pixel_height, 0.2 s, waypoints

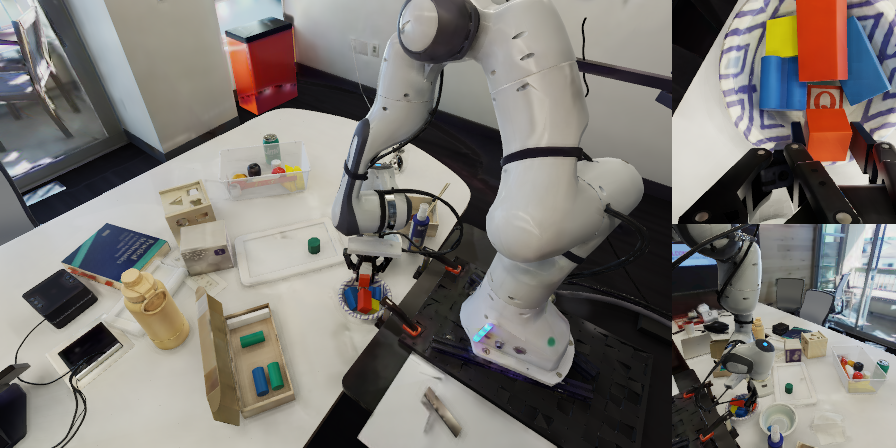R 83 851 611, -6 96 -27, -100 -3 9, 39. Camera 904, 0 72 70, 100 0 0

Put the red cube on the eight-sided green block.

R365278051500500500501
